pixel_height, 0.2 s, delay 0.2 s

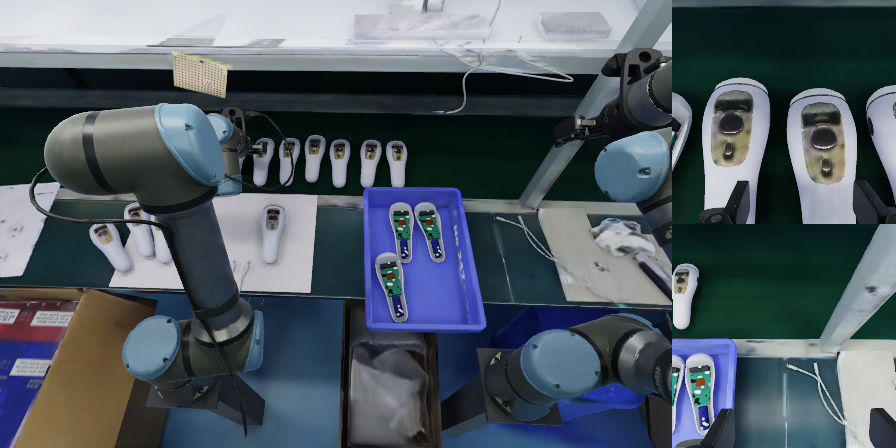R 471 538 544, 1 90 45, 100 0 -3, 87. L -290 860 849, 3 81 58, 100 0 -5, 71. Camera 953, -1 83 55, 100 2 0

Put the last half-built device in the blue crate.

L238151091502501500501
